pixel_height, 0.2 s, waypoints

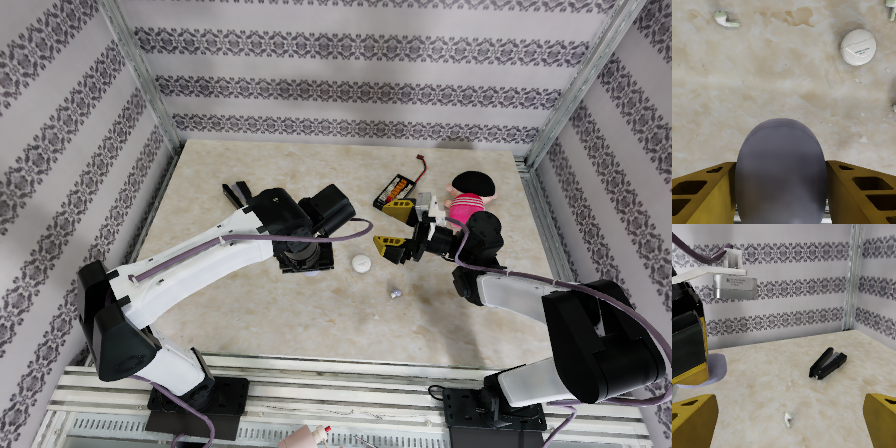R 99 592 414, -95 -5 31, 31 3 95, 74. L -48 633 350, 6 95 29, 99 -9 7, 42. Camera 837, 0 82 57, 100 -1 0

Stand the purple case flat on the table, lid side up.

R398223219489517495500 L316266175502503500494
